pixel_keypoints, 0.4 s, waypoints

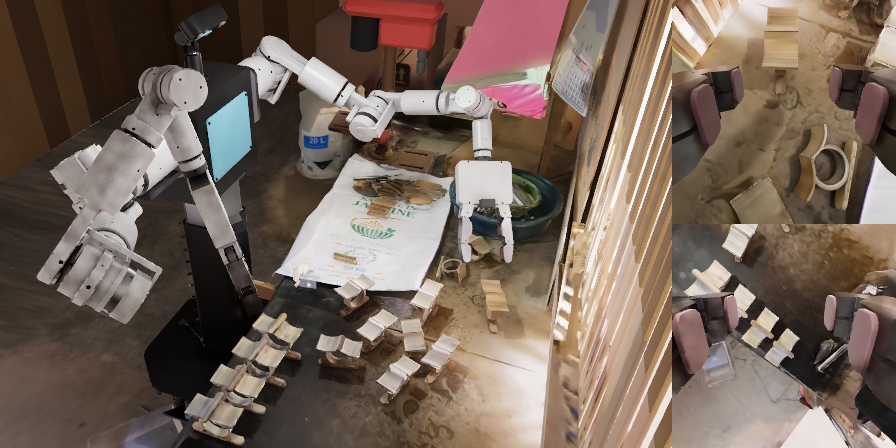R -177 141 1214, 28 84 46, 27 39 -88, 101. L 426 100 1689, 0 99 -13, -100 0 0, 102. Camera 1161, 0 -83 -56

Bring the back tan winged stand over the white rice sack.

R393531500 L650528490631592488674590492
